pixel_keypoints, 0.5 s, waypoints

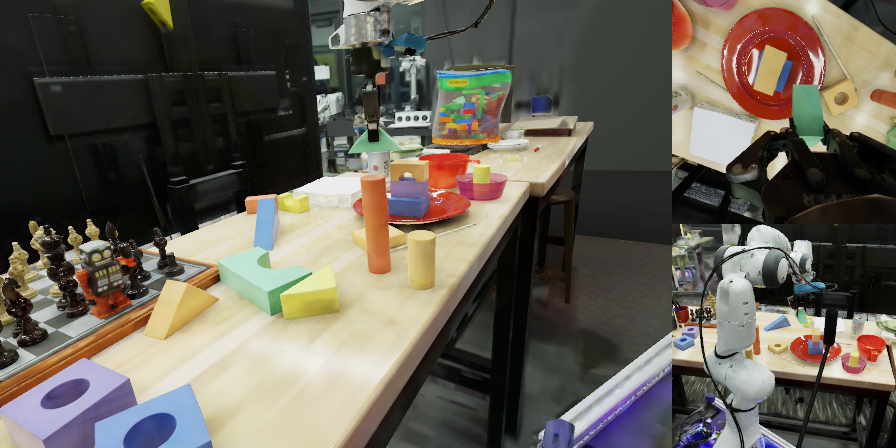R 76 -180 775, 9 94 33, -14 34 -93, 35. Camera 275, -8 -94 -32

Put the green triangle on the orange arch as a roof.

R573277562574365535572367581
